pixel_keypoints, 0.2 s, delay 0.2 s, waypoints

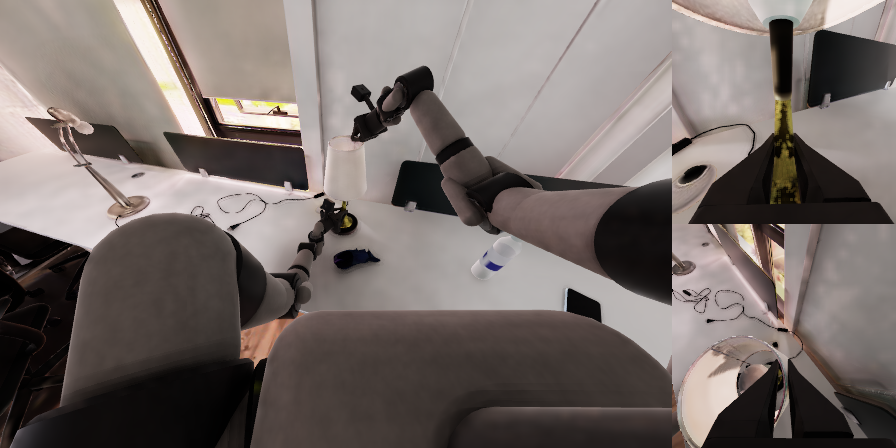R 63 -287 623, -48 4 87, 77 -46 44, 11. L 33 -56 805, 68 -53 50, 73 49 -47, 22. Base. Camera 624, -1 -70 -72

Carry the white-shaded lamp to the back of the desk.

R544344502511376487526367516 L488503500515487488501474511 B500500500
